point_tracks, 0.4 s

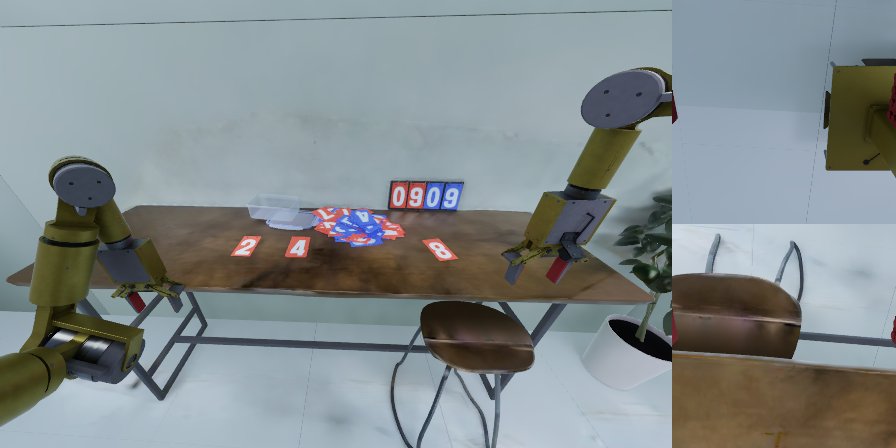R 420 123 494, 1 86 51, -100 3 -3, 83. L -436 213 569, 1 86 51, 100 -1 0, 83. Base. Head 0 30. Camera 575, -1 -86 -51
0: (556.8, 234.3, 0.433)
1: (553.2, 279.9, 0.495)
2: (506.8, 281.7, 0.492)
10: (139.0, 273.5, 0.507)
11: (181.4, 309.3, 0.569)
12: (139.9, 309.8, 0.569)
base: (0.000, 0.000, 0.000)
head: (0.000, 0.524)

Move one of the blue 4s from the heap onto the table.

10: (139.1, 273.5, 0.507)
11: (181.4, 309.4, 0.569)
12: (140.0, 309.8, 0.569)
base: (0.020, 0.004, 0.008)
